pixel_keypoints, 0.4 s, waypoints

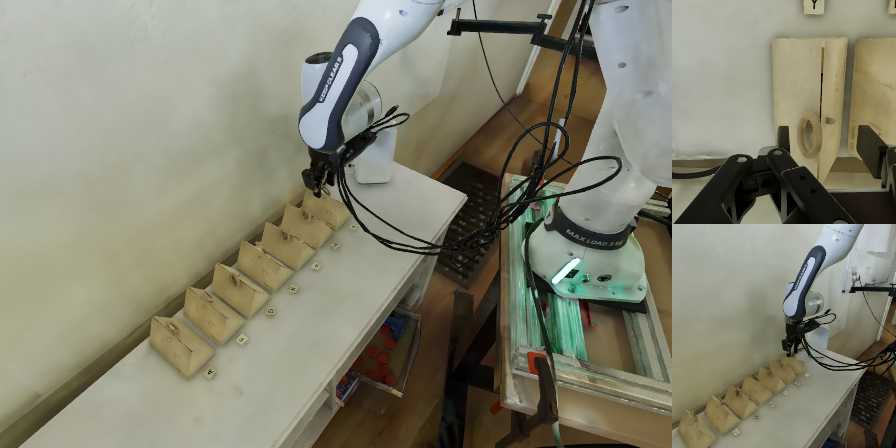R -31 -96 987, -2 67 75, -60 59 -54, 54. Camera 764, 0 -66 -75

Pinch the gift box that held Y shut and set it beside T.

R482374409493425417475447418
